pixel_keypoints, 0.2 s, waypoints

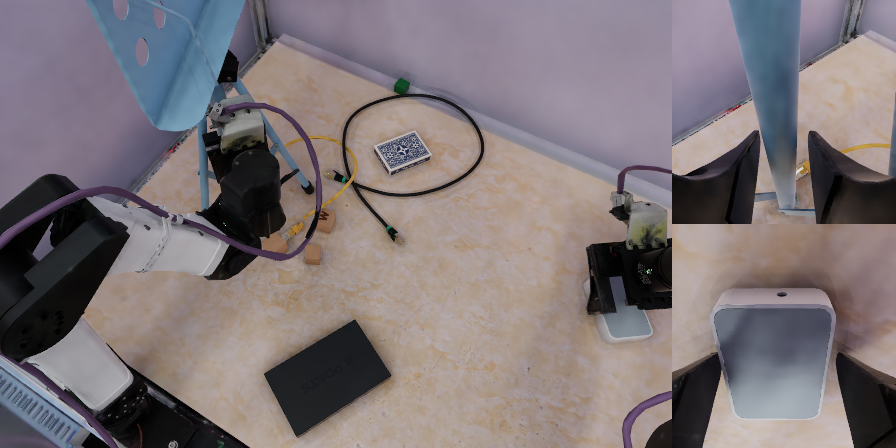R 450 125 777, -3 23 97, 100 -7 5, 86. L -164 -133 770, -36 -79 49, 93 -31 20, 36. Camera 762, 0 -48 -88

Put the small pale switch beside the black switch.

R833609501748623500815614501 L419461501415367500379383499
